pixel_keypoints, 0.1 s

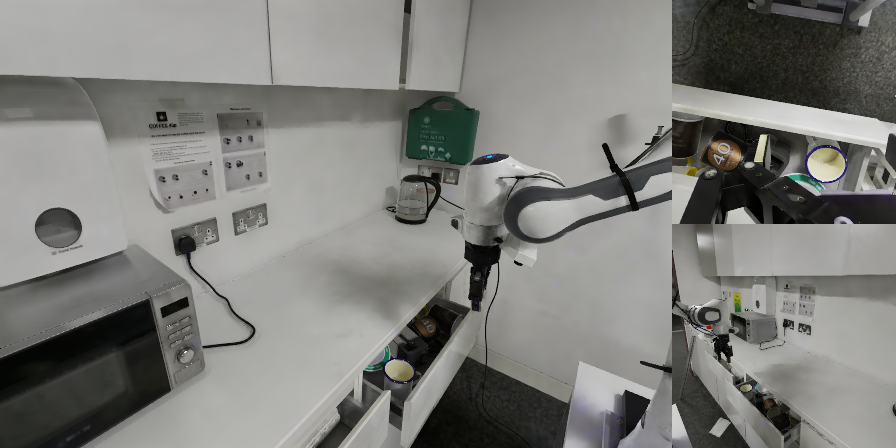R 341 181 776, 12 91 39, -49 40 -78, 88. Camera 612, 0 -93 -36

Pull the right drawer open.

R605583594611628571597662581
